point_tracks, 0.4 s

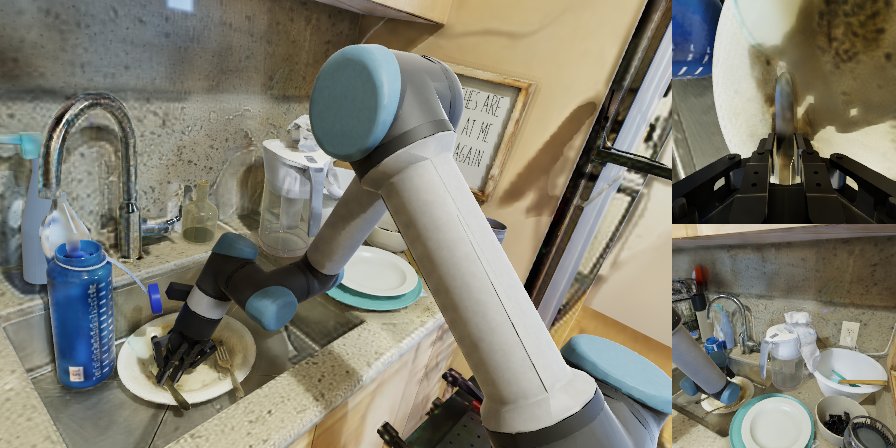R -320 290 777, -49 86 13, 66 27 70, 16. Camera 666, 18 -90 -41
0: (197.0, 323.1, 0.762)
1: (160.0, 375.1, 0.765)
2: (178.0, 375.2, 0.790)

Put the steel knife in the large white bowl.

0: (204.3, 305.7, 0.758)
1: (171.2, 358.2, 0.766)
2: (181.1, 358.6, 0.780)
